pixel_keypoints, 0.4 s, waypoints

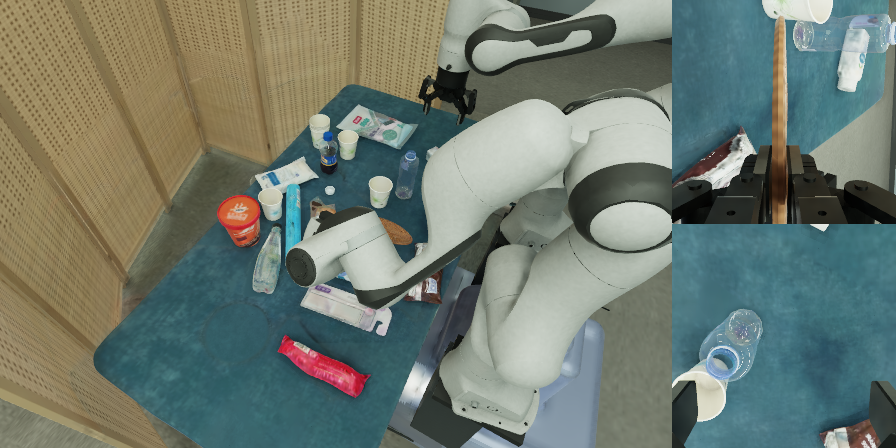R 290 -291 1121, 1 63 77, 85 40 -34, 85. L 87 24 990, 45 -15 88, 33 -89 -32, 7. Camera 997, 0 -63 -78

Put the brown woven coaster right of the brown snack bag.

R615280500 L556465602578460588574468585
